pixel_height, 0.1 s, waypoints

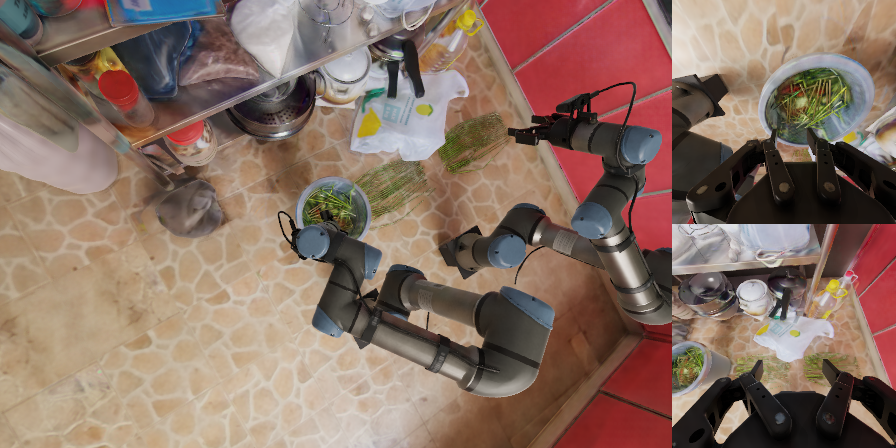R 740 822 366, -25 86 45, 88 1 47, 88. L 260 1054 70, 40 90 14, -33 0 94, 49. Camera 1404, 24 97 9, 97 -24 0

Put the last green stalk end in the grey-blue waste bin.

L333232394491500526499
